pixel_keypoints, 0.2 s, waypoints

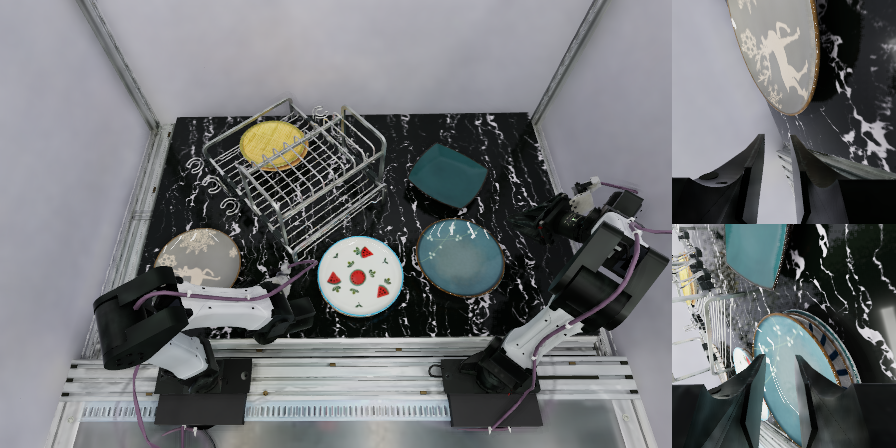R 425 -9 977, -48 -32 81, 52 64 57, 20. L -262 170 926, -56 -27 78, 39 74 54, 20. Camera 963, -1 -50 -86

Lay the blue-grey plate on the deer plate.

R730552472679518483686536480 L403651500389624502377603498
